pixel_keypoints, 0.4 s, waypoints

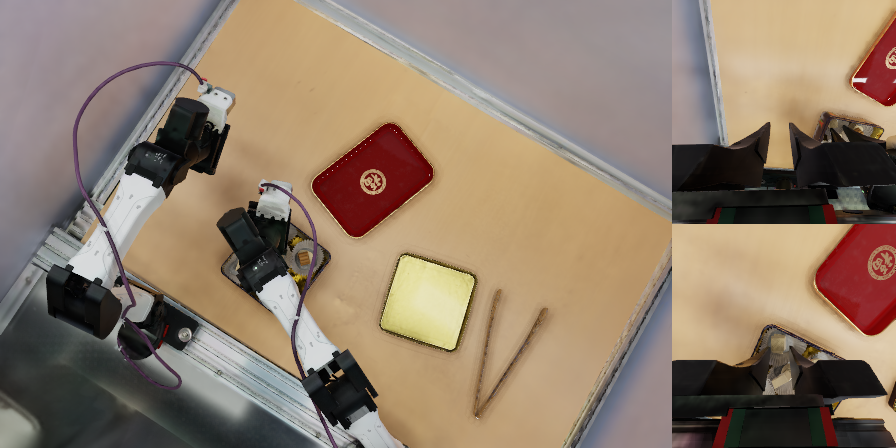R -131 5 1438, 12 -51 85, 98 19 -3, 31. L -249 -143 1350, 21 -32 92, 91 40 -6, 32. Camera 1485, 0 -14 -99

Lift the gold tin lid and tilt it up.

R442566449436504446460509449 L358424502398410500374390501
